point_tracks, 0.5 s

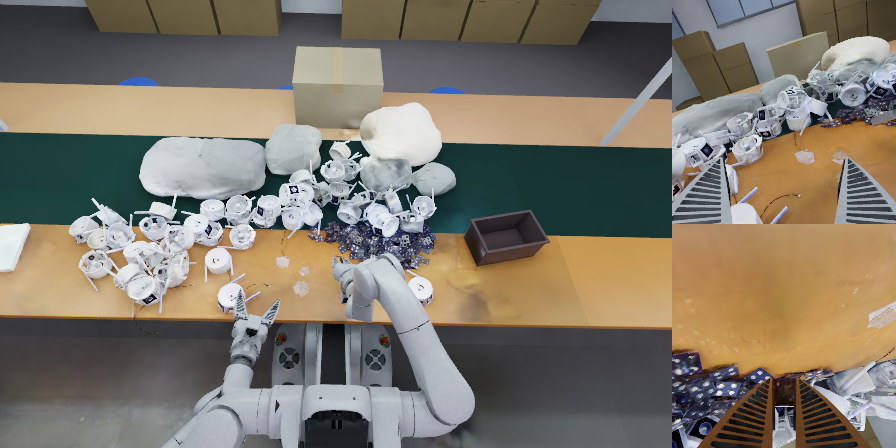R 9 144 1481, -22 -31 93, -96 -9 -26, 21. L -254 242 1208, 3 -59 81, 94 28 17, 118. Camera 1373, 2 -55 -83
0: (345.6, 272.2, 1.370)
1: (343.2, 259.8, 1.487)
2: (333.4, 259.2, 1.476)
10: (251.6, 326.6, 1.111)
11: (279.6, 302.1, 1.220)
12: (238.6, 291.9, 1.196)

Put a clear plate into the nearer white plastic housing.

0: (346.1, 274.6, 1.386)
1: (343.6, 260.6, 1.500)
2: (334.5, 262.6, 1.494)
